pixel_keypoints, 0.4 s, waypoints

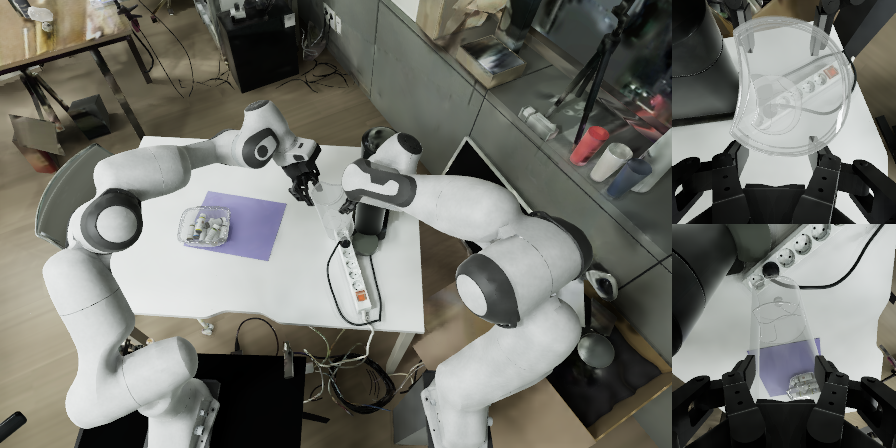R 32 -65 1203, -43 38 82, -38 75 -54, 55. L -67 -90 1236, 41 66 63, -36 75 -55, 55. Camera 1302, 0 -53 -84

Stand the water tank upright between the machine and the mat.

R507428538495444533485465540 L456403538470460529481437527
